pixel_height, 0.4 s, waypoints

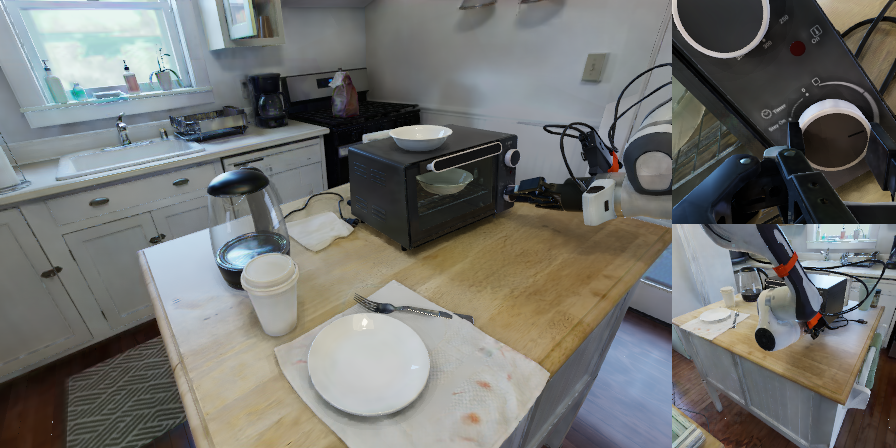R 418 337 748, -57 27 77, 72 61 32, 40. Camera 407, -3 46 89, 100 7 0

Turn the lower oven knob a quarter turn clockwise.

R514195070496501508466
